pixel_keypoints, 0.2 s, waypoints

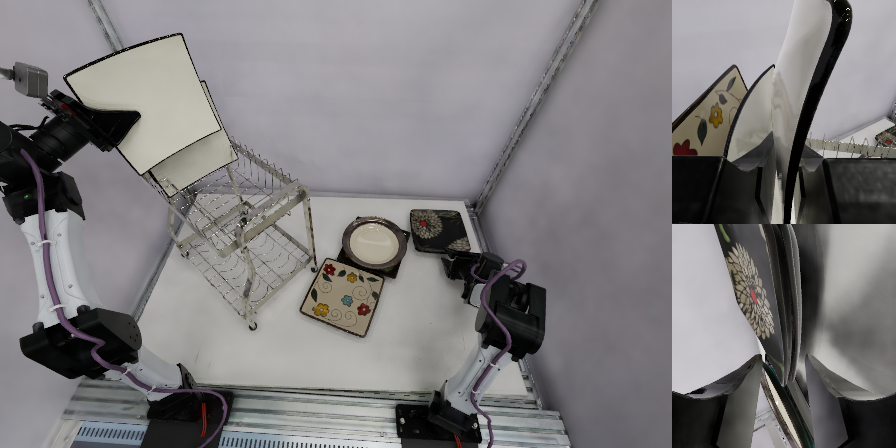R 374 104 989, 3 -39 92, -6 92 39, 36. L -408 -219 580, 55 -77 33, 82 43 -37, 11. Camera 874, 1 -64 -77

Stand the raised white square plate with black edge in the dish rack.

R624571500613533501609551498 L259390535310333538304329530
